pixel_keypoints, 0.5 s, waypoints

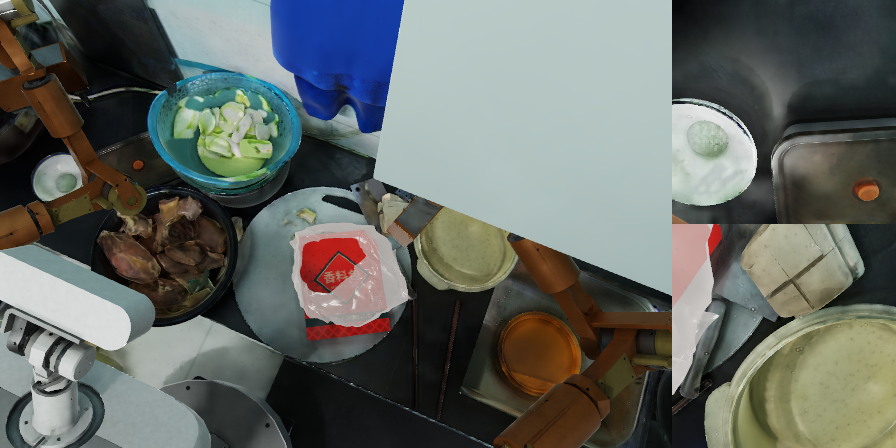R 152 -16 976, -5 19 98, 67 -72 18, 83. L -550 -235 1041, 0 29 96, 93 -34 10, 84. Camera 1074, 0 -30 -95

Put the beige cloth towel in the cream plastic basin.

R603435537569496525589426536 L196277500255315500205340500
